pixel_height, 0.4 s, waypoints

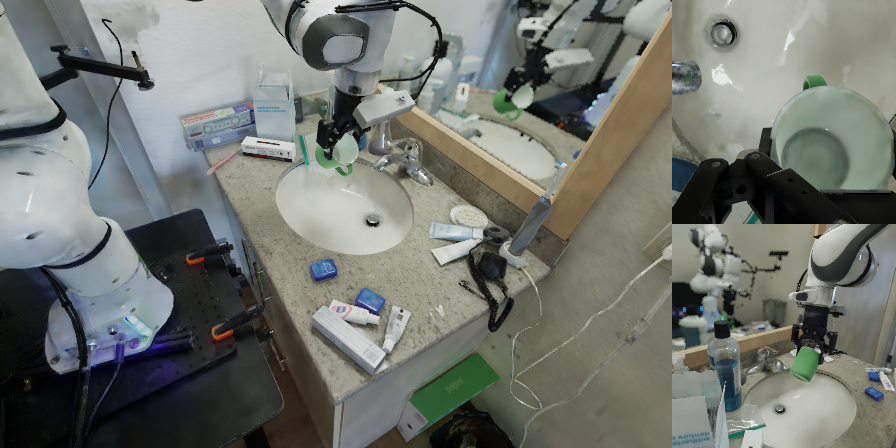R 21 443 679, -13 99 11, -77 -2 -64, 76. Camera 589, 2 71 70, 100 -2 0

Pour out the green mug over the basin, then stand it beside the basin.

R341150156533500524460
